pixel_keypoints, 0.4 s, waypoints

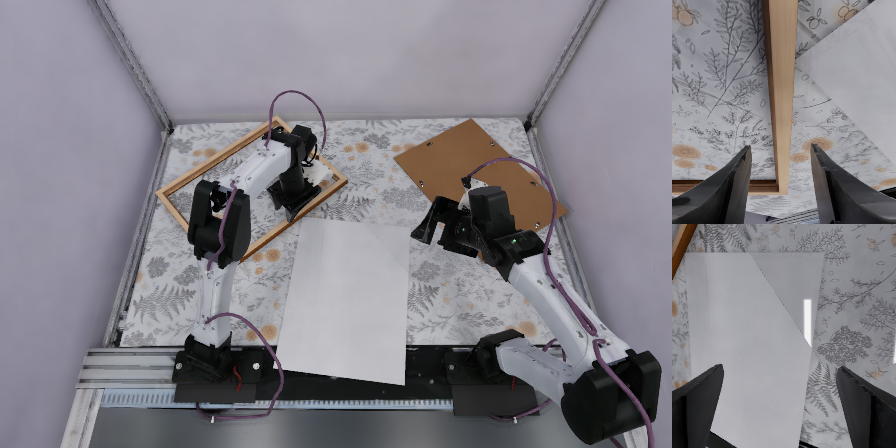R 217 28 896, -35 -18 92, 89 25 39, 87. L -130 -34 1049, 2 47 88, 67 65 -36, 45. Camera 959, -2 -49 -87

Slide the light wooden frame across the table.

L445460538458507534445487531
